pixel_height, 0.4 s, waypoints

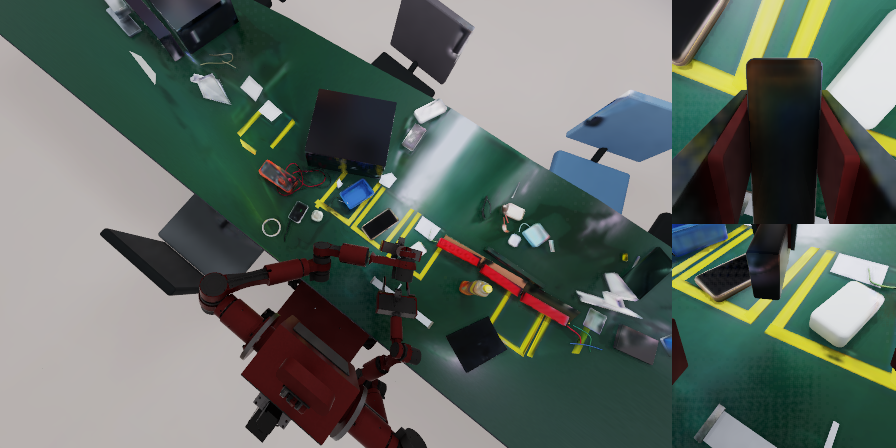R 257 1320 5, 12 50 86, 99 0 -14, 92. L 269 1336 149, 7 98 17, 96 -2 -27, 24. Camera 1472, 0 98 19, 100 0 0

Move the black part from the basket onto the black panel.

R396282152500500500499 L396258129503486502476
